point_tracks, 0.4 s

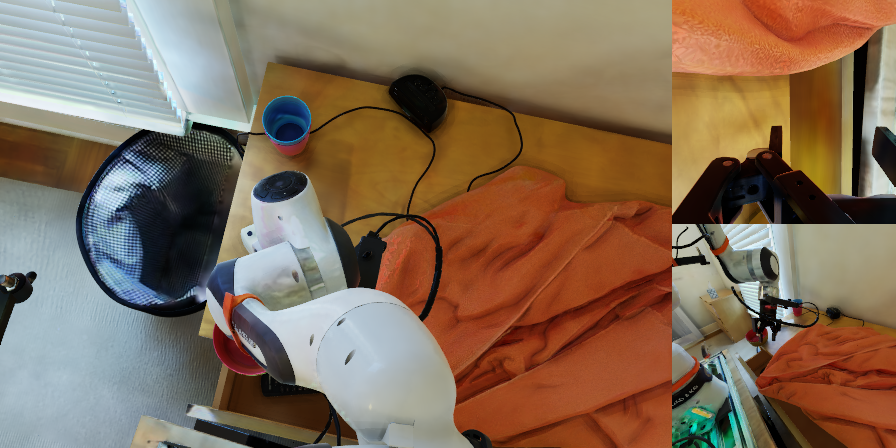R -21 192 1258, 14 69 71, -21 72 -66, 65. Camera 1338, 0 -23 -97
0: (308.9, 301.6, 1.173)
1: (328.3, 329.1, 1.286)
2: (315.9, 375.2, 1.230)

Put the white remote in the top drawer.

0: (309.1, 252.7, 1.167)
1: (310.7, 280.3, 1.285)
2: (313.6, 326.4, 1.230)
